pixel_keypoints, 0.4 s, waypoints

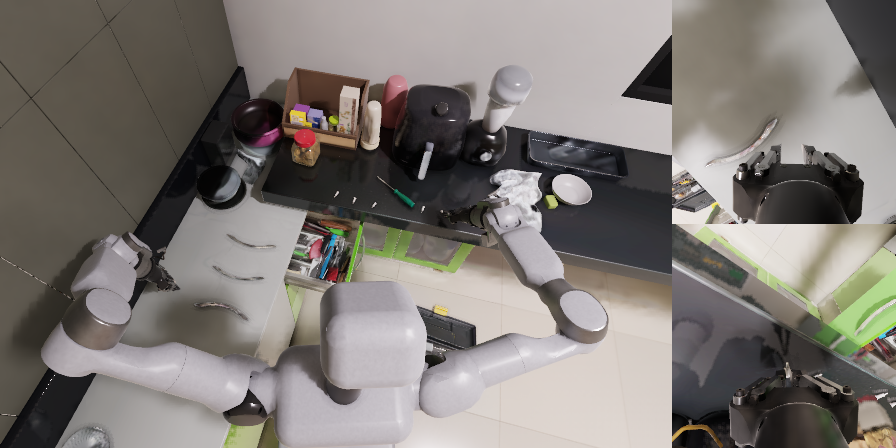R 396 -39 1353, -30 -9 95, -91 33 -26, 6. L -516 198 1189, 12 41 90, -65 -66 38, 27. Camera 1268, 2 -52 -85

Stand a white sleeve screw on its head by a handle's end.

R606491487584487484581489484 L321575500337583502346601498
